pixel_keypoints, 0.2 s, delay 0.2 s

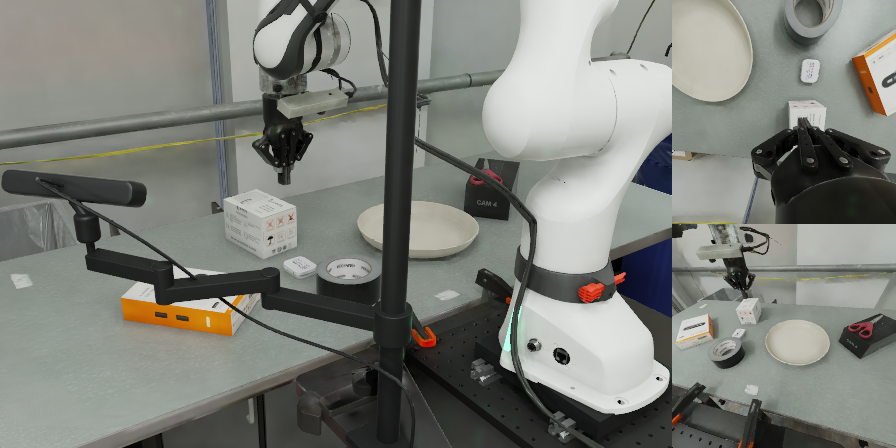R -101 -91 1309, -1 91 40, -76 26 -60, 0. Camera 601, 0 -91 -41

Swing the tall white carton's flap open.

R442351537445437531439438534
